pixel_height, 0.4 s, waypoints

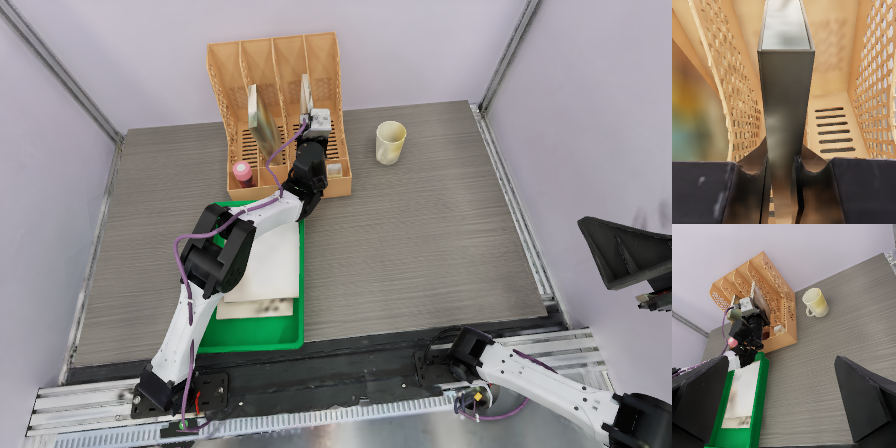R 306 347 168, -16 5 99, 85 52 11, 89. L -86 690 637, -11 -4 99, 98 16 12, 9. Camera 826, -2 89 46, 100 2 0

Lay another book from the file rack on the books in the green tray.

R618231480 L305121172500501501491
